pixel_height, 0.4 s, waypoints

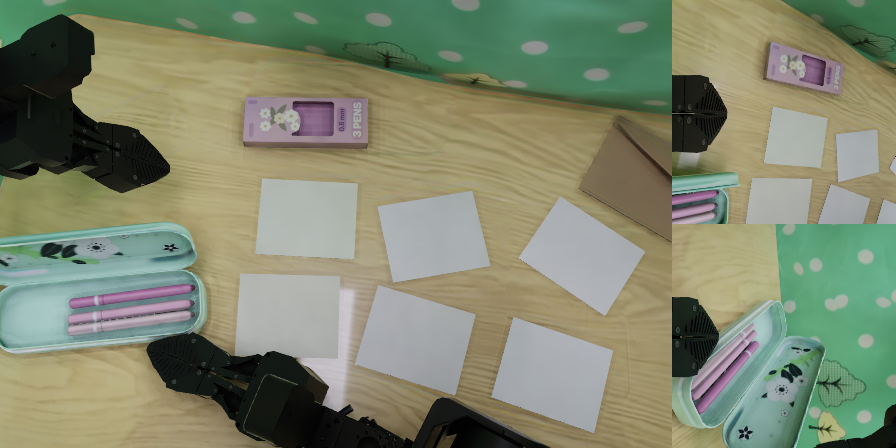R -177 747 92, -87 34 35, 38 0 93, 0. L -187 674 267, 51 86 6, 10 0 -99, 0. Camera 766, 0 96 30, 100 0 0

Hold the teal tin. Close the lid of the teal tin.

R164351021500500500500 L130211098500500501500
